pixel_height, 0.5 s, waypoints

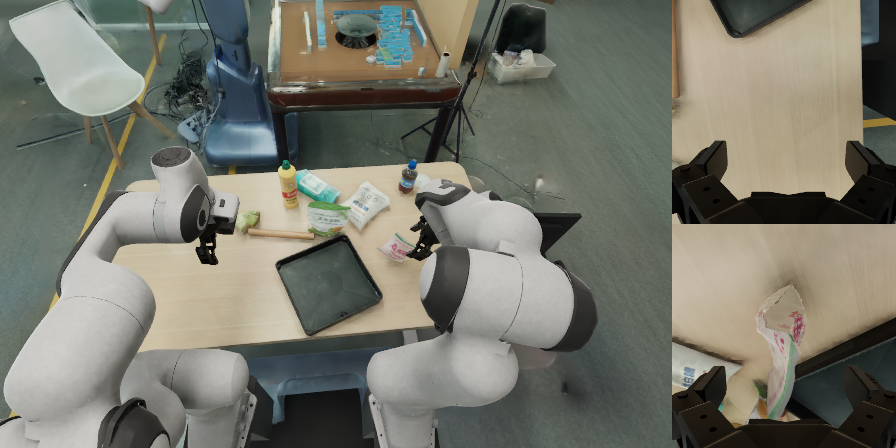R 257 952 574, -44 88 20, -26 9 -96, 85. L -291 806 466, 0 100 0, -1 0 -100, 85. Camera 1111, 2 83 56, 100 -2 0

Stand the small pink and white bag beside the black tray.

R404247118500500497496
